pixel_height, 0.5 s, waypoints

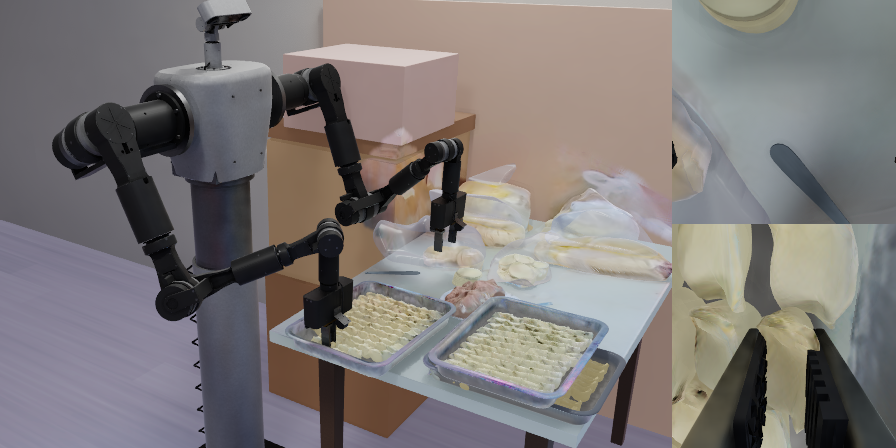R -17 872 1574, 0 100 0, -60 0 -80, 12. L 316 790 2007, -3 100 1, -58 -1 -82, 80. Camera 912, 0 34 94, 100 0 0

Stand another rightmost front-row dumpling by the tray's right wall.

R328342039500500500497 L445243122500500500500
